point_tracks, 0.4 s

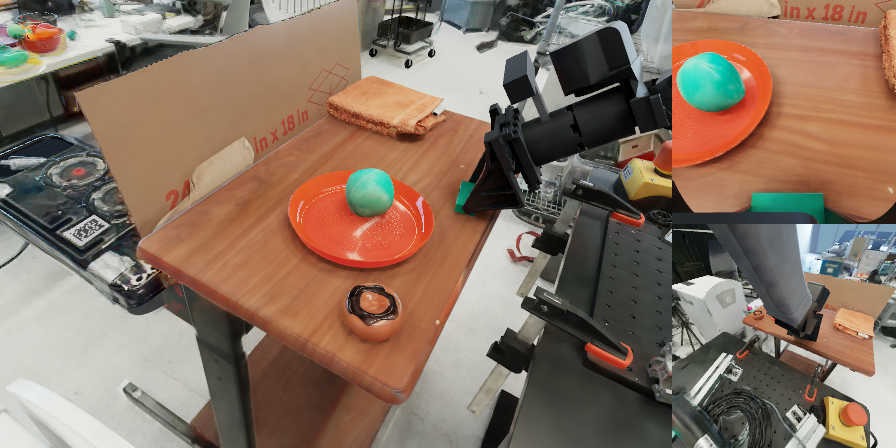R 192 -39 588, -78 27 57, 34 -58 74, 57. Camera 351, 7 -76 -64
0: (568.9, 165.6, 0.520)
1: (471.9, 211.5, 0.559)
2: (477.3, 181.8, 0.616)

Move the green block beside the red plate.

0: (568.9, 165.8, 0.518)
1: (472.9, 204.7, 0.571)
2: (475.8, 188.3, 0.602)
